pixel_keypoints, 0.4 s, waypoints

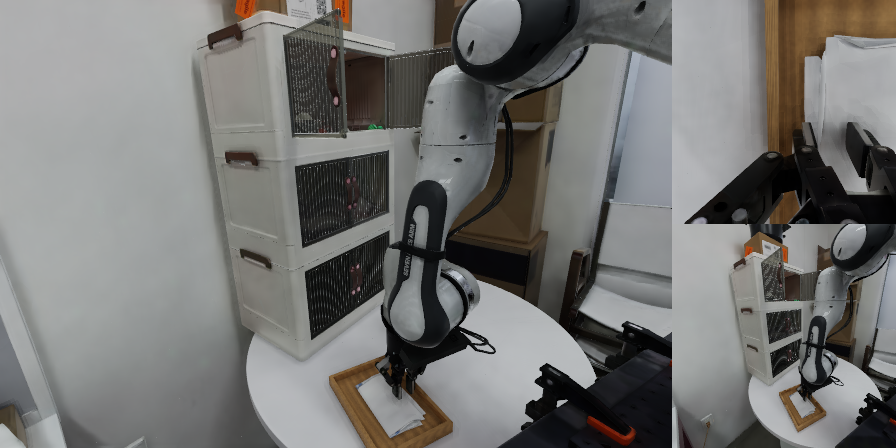R 149 364 714, 6 96 29, -91 17 -38, 28. Camera 600, -6 -95 -29

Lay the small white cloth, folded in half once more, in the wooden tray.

R566638470580702479552720464
